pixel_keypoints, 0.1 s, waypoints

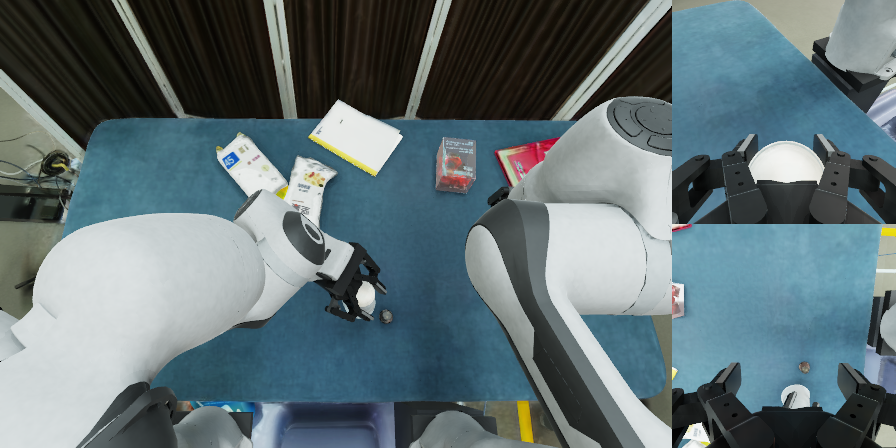R 248 45 600, 0 38 93, 1 92 -38, 85. L 75 158 770, 67 58 47, -48 82 -32, 51. Camera 889, 1 -36 -93

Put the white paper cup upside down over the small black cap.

L508578495538649494555598497
